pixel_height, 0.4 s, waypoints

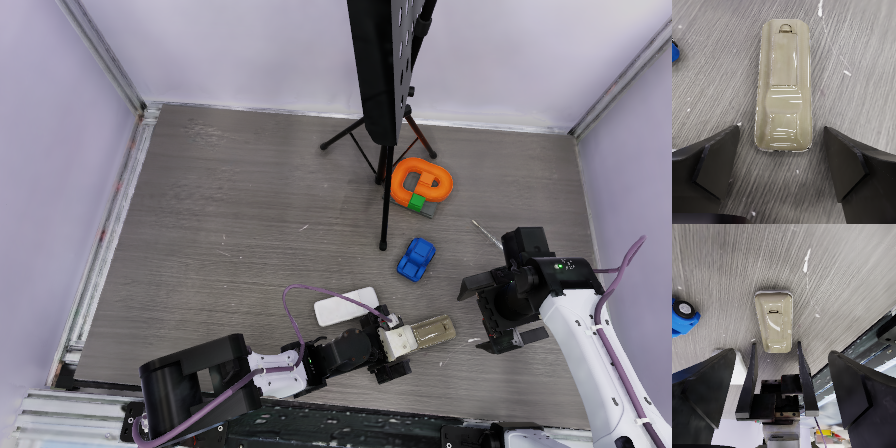R 265 779 141, 0 100 -1, 27 -1 -96, 86. L 136 874 115, 87 40 29, 32 0 -95, 79. Camera 892, 1 92 40, 100 -1 0

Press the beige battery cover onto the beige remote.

R474320112499500500501 L404339049502501494501
